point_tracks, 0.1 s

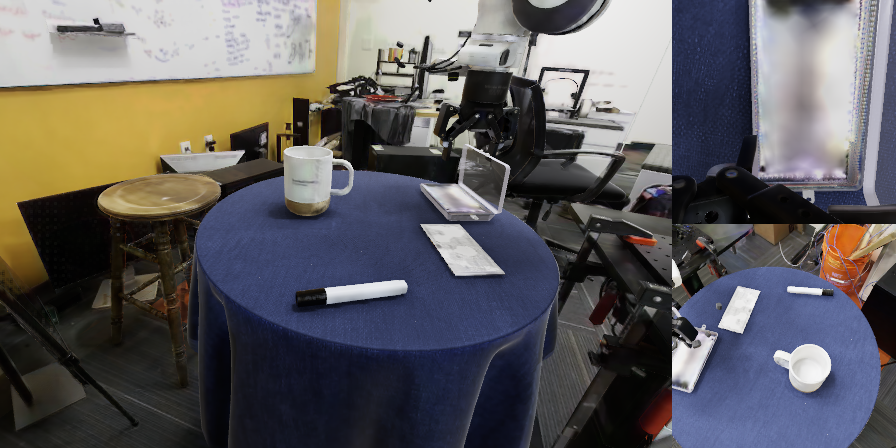R 260 -125 657, -6 87 48, 99 0 12, 88. Camera 269, 5 -89 -45
0: (483.7, 96.7, 0.599)
1: (441.1, 160.2, 0.651)
2: (492.7, 161.5, 0.663)

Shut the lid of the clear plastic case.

0: (454.9, 108.3, 0.609)
1: (416.2, 170.7, 0.658)
2: (467.9, 171.6, 0.669)
